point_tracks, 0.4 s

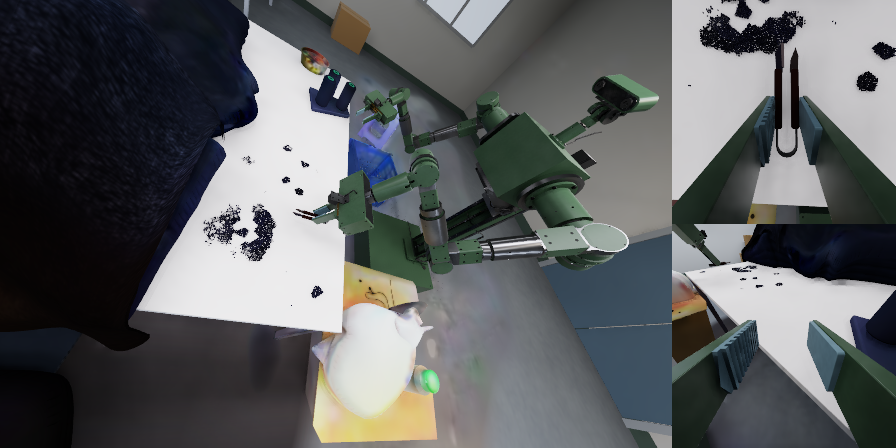R 117 -482 898, -79 54 -28, -60 -79 16, 44. L -48 -22 551, -83 29 47, 3 -83 55, 21. Base. Camera 495, 44 -48 -76
0: (381.3, 106.9, 0.932)
1: (366.3, 121.9, 0.893)
2: (357.5, 111.9, 0.904)
10: (357.0, 201.3, 0.495)
11: (319.2, 210.2, 0.563)
12: (318.1, 222.3, 0.540)
base: (0.000, 0.000, 0.000)

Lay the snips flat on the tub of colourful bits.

0: (376.4, 105.2, 0.890)
1: (364.5, 125.7, 0.860)
2: (353.8, 115.9, 0.861)
10: (359.8, 187.6, 0.522)
11: (326.2, 195.7, 0.600)
12: (323.5, 199.6, 0.587)
